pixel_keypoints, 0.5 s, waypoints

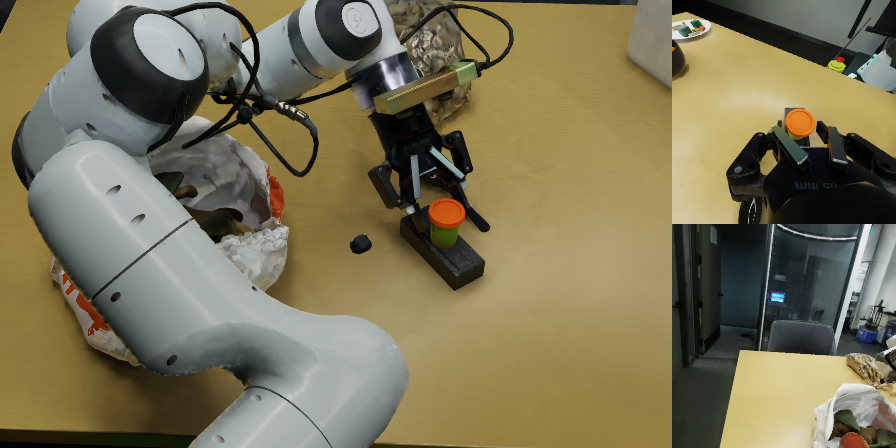R 142 -10 1229, 41 91 5, -84 39 -37, 64. Camera 967, 0 -68 -73

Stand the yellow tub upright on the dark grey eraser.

R564332493629435495572477491
